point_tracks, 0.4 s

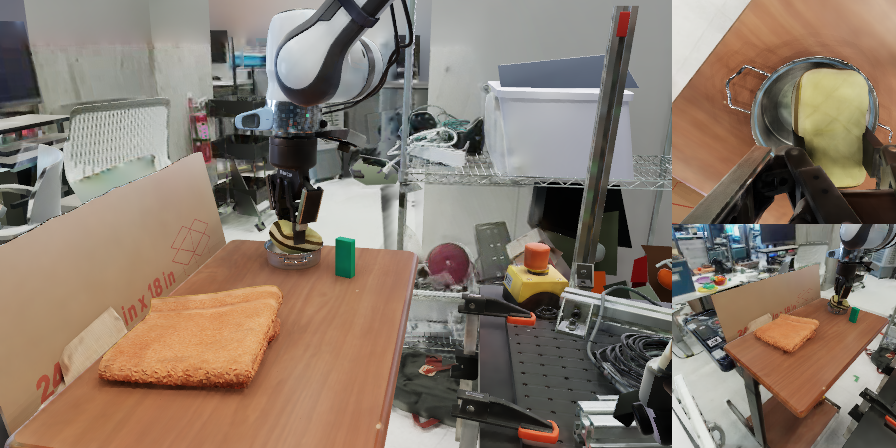R -72 18 970, -3 96 26, 54 24 -81, 41. Camera 363, 0 -95 -30
0: (292.7, 162.1, 0.939)
1: (283.5, 230.2, 0.995)
2: (301.0, 239.4, 0.946)

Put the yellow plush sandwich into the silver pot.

0: (288.3, 167.2, 0.945)
1: (283.9, 237.1, 0.987)
2: (289.8, 240.5, 0.970)
